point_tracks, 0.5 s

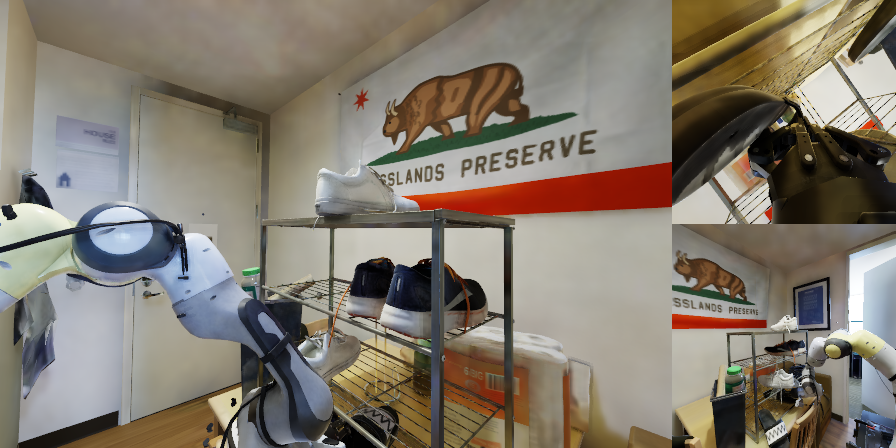R 28 507 680, 48 30 83, -60 -58 55, 6. Camera 594, 2 -100 3
0: (322.5, 442.0, 0.581)
1: (350.3, 429.5, 0.673)
2: (343.9, 419.3, 0.687)

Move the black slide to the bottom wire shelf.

0: (329.8, 443.1, 0.588)
1: (358.5, 431.6, 0.676)
2: (355.5, 422.2, 0.687)
